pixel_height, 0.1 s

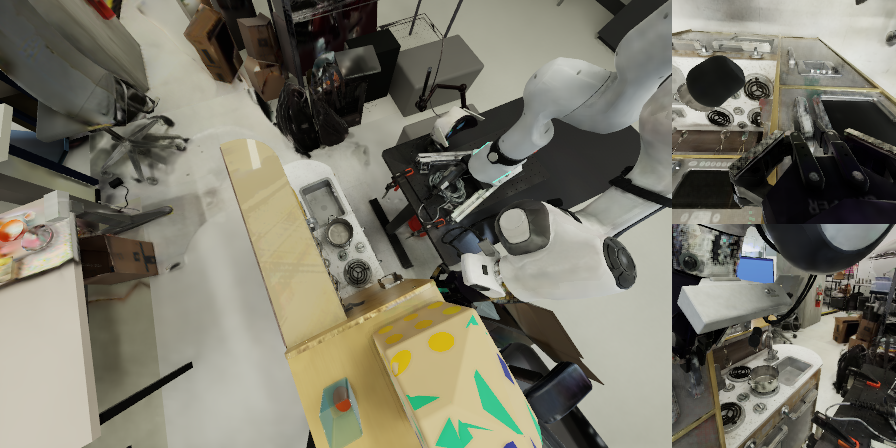R 278 581 -39, -32 93 -17, 47 0 -88, 20. Camera 986, -1 96 27, 100 1 0

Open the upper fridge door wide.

R433291404501502500480
